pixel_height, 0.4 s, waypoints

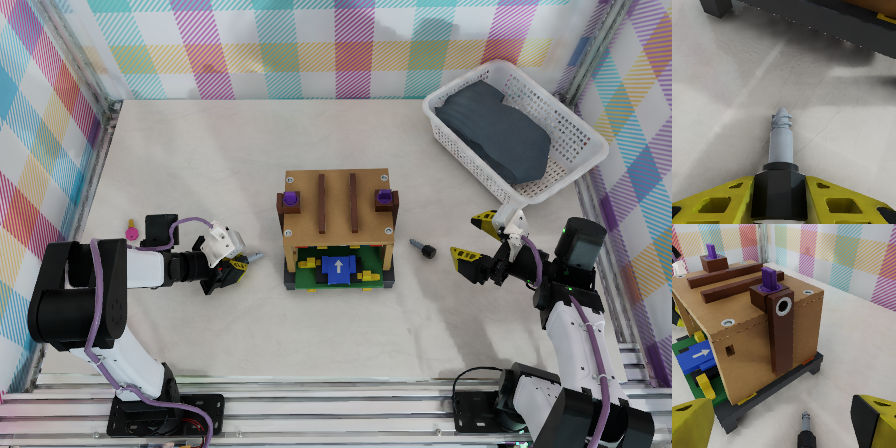R 218 777 422, -78 21 58, 60 -1 80, 68. L -212 950 459, 68 63 38, 49 0 -87, 23. Camera 967, -1 87 50, 100 1 0

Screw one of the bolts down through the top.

R467237190500500500501 L237246076492510494477
